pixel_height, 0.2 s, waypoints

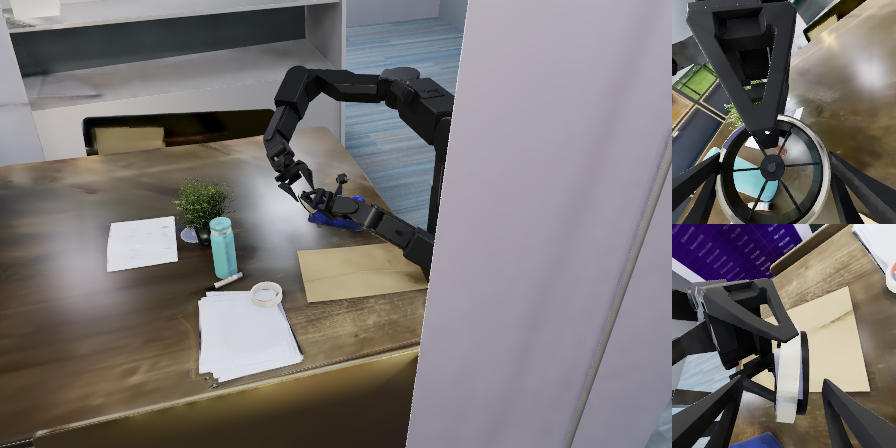R -102 1006 1646, 51 50 -70, -79 59 -16, 61. L -83 1023 1625, -85 11 51, 42 72 55, 79. Camera 1228, 0 56 83, 100 0 0

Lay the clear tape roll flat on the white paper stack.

R299185235498499503538 L308205199503497496459
